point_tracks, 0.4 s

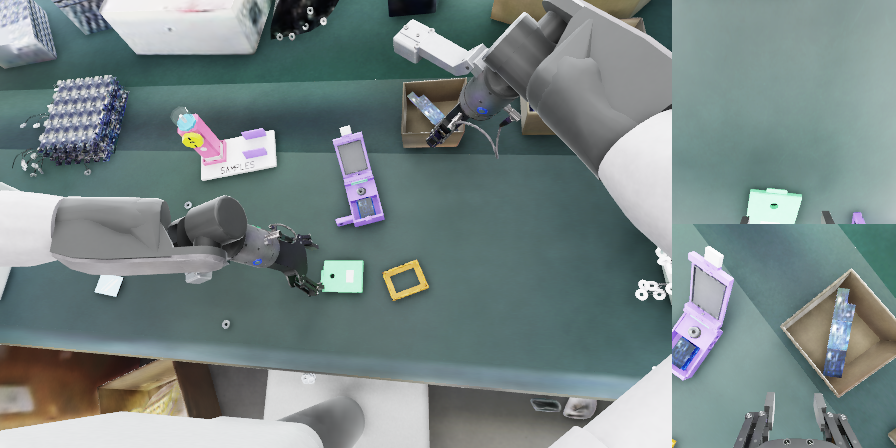R 183 -162 680, -8 8 99, 71 -70 11, 37. L -40 78 725, 50 26 82, -12 -92 37, 70. Camera 737, -18 -33 -92
0: (470.7, 103.6, 0.561)
1: (430.6, 141.5, 0.677)
2: (452.9, 119.5, 0.683)
10: (272.8, 253.3, 0.627)
11: (311.9, 243.5, 0.742)
12: (316.7, 290.4, 0.709)

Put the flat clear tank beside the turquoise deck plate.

0: (487.8, 137.4, 0.548)
1: (441.3, 172.8, 0.662)
2: (459.9, 147.3, 0.671)
10: (256.2, 253.0, 0.630)
11: (293.5, 242.1, 0.749)
12: (305.0, 286.7, 0.713)
